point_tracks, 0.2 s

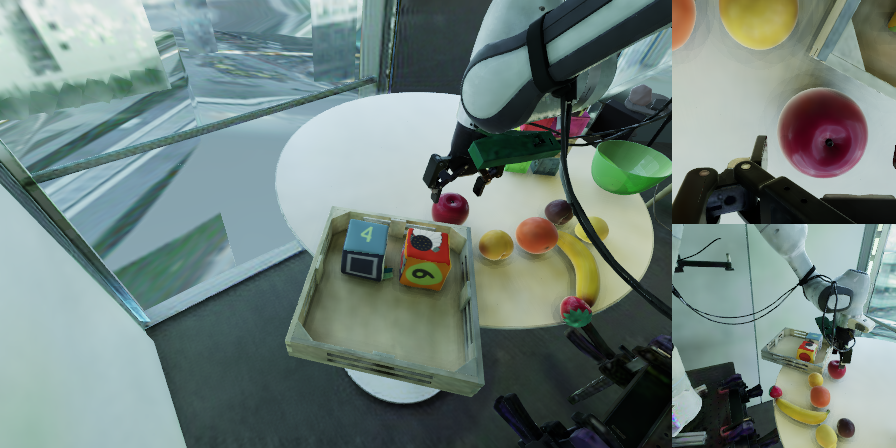R 241 -54 658, 0 71 71, -97 17 -17, 88. Camera 518, 0 -69 -72
0: (472.7, 145.6, 0.573)
1: (478.7, 193.5, 0.668)
2: (430.5, 201.7, 0.649)

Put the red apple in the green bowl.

0: (468.9, 156.1, 0.591)
1: (474.6, 200.8, 0.687)
2: (427.9, 209.2, 0.667)
